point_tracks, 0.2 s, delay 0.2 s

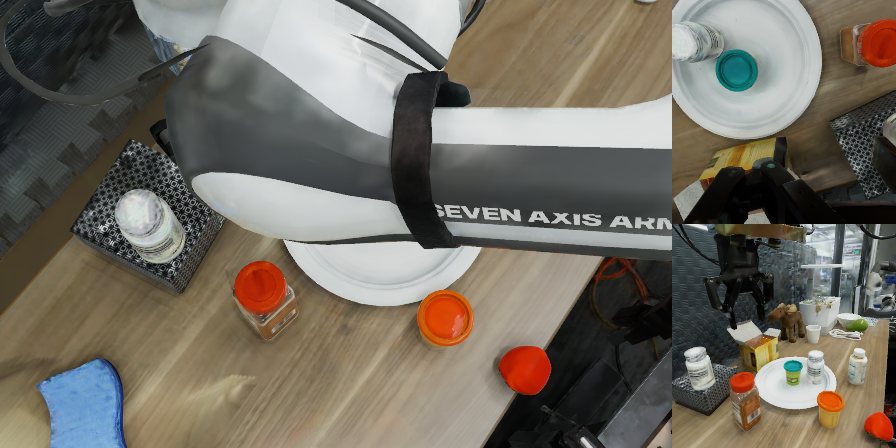R -57 -62 601, 3 32 95, -82 55 -16, 61. Camera 736, 0 -32 -95
0: (241.4, 67.6, 0.488)
1: (306.1, 118.7, 0.608)
2: (221.0, 173.4, 0.595)

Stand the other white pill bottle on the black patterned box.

0: (352.2, 74.0, 0.503)
1: (387.9, 122.6, 0.625)
2: (308.9, 177.6, 0.609)
